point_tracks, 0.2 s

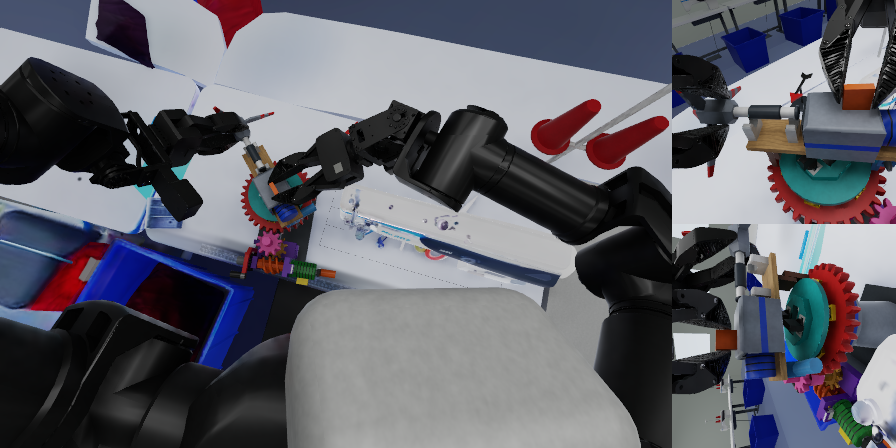R -110 -62 591, -84 32 43, 26 95 -19, 25. L -188 -179 635, 53 -31 79, -62 49 61, 29. Camera 863, 0 -20 -98
0: (330.9, 163.1, 0.540)
1: (272.7, 178.3, 0.596)
2: (278.3, 201.2, 0.587)
10: (184.5, 138.2, 0.541)
11: (234.2, 140.1, 0.650)
12: (245.4, 123.5, 0.621)

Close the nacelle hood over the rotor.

0: (331.1, 163.0, 0.540)
1: (273.8, 181.7, 0.594)
2: (277.6, 197.4, 0.588)
10: (186.2, 139.7, 0.544)
11: (237.1, 139.3, 0.650)
12: (245.0, 127.6, 0.629)
